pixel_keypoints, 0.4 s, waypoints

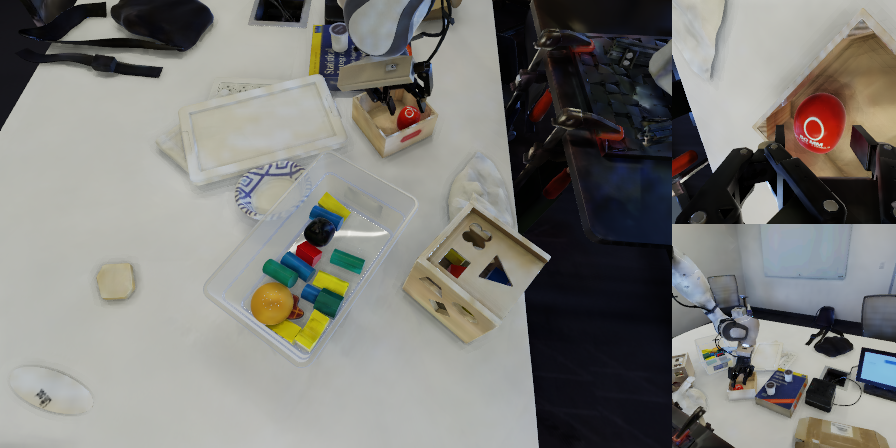R 151 -243 781, 42 50 76, -85 -8 52, 61. Camera 647, -1 -45 -89

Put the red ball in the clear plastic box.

R556278533592343530553346531
